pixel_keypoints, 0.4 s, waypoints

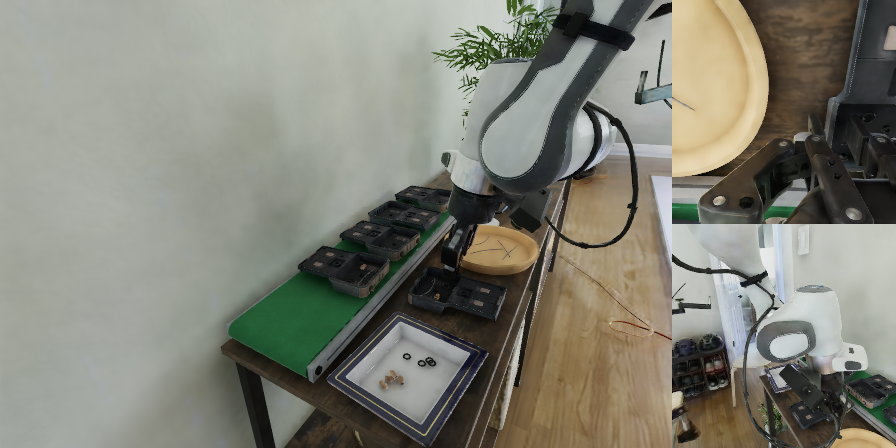R 207 82 653, -9 85 51, -56 38 -73, 24. Camera 390, -7 -91 -42

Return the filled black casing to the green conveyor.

R634483500619562497612577503
